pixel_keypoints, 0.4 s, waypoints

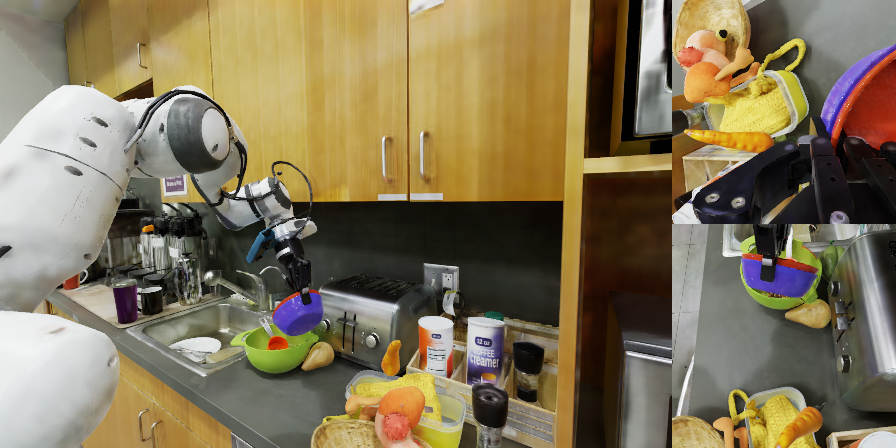R -76 191 826, 34 85 -41, -43 53 73, 7. Camera 489, -3 -100 -9

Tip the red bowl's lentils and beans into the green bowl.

R465558430471632457469632456
